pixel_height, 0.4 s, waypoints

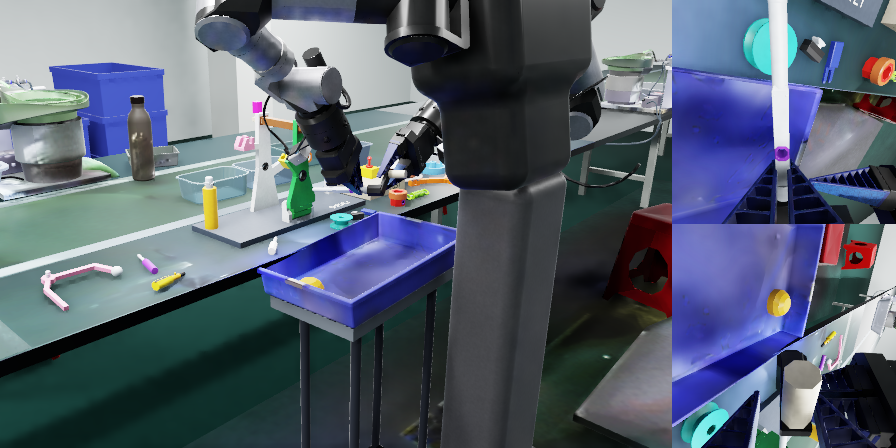R 102 348 1276, -54 56 -63, -28 -82 -49, 39. L 50 366 1270, 34 82 46, 32 -56 77, 9. Camera 473, 0 33 94, 100 -1 0

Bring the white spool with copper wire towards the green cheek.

R376191109500500500501 L359190107500500500491
